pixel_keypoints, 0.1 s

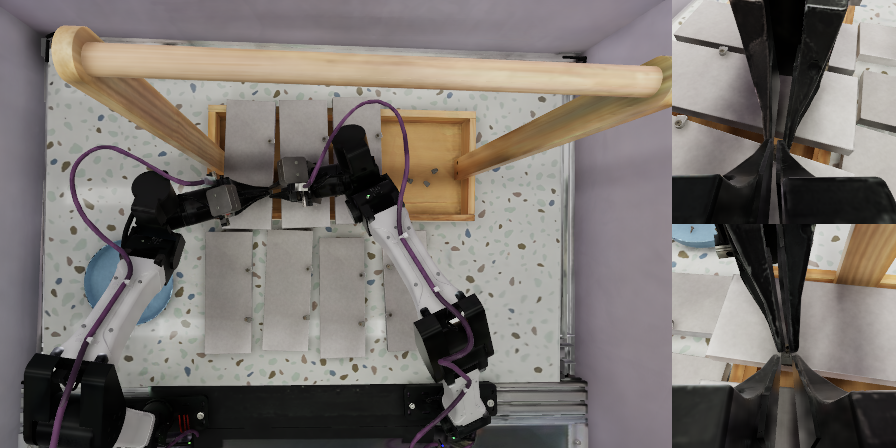R -119 -63 808, -97 13 19, -12 -99 3, 9. L -138 -60 791, 93 -28 25, 30 96 -2, 5. Camera 900, 5 -1 -100

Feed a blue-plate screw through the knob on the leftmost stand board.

R499438500440461500438442500 L361479500427461500424446500
